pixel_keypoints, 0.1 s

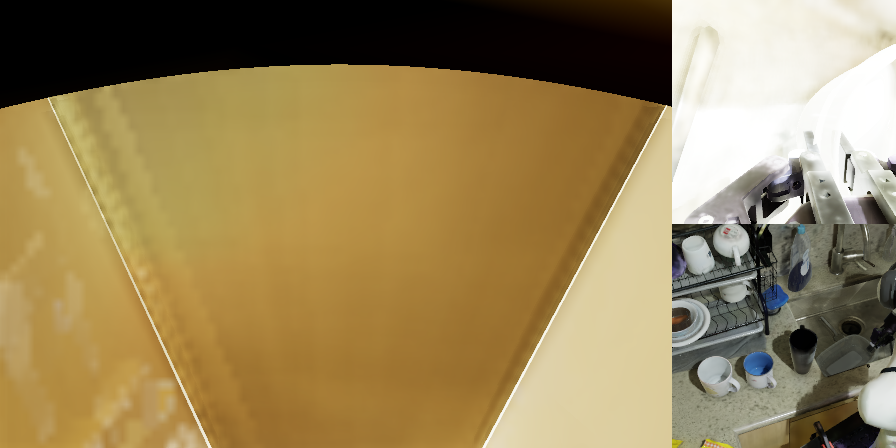R -38 387 1830, 10 99 -7, -3 -7 -100, 17. Camera 1510, 0 -77 -64

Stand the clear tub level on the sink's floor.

R489591501491632496491633505
